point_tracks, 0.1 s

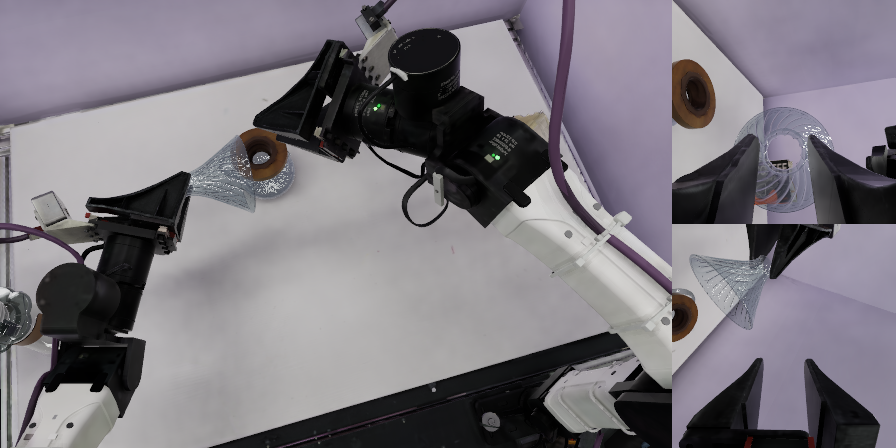R -66 -114 489, -84 -32 43, -41 -14 -90, 39. L -209 -53 572, 11 -92 37, 24 -33 -91, 34. Camera 781, 0 -32 -95
0: (370.3, 149.4, 0.438)
1: (290.7, 132.0, 0.516)
2: (263.3, 113.9, 0.463)
10: (154.6, 271.2, 0.528)
11: (176.9, 175.4, 0.547)
12: (180.7, 192.4, 0.597)

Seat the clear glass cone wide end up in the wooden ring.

0: (369.0, 144.8, 0.439)
1: (288.9, 135.3, 0.519)
2: (261.5, 115.6, 0.467)
10: (161.4, 270.7, 0.522)
11: (181.7, 177.7, 0.551)
12: (185.0, 183.9, 0.570)
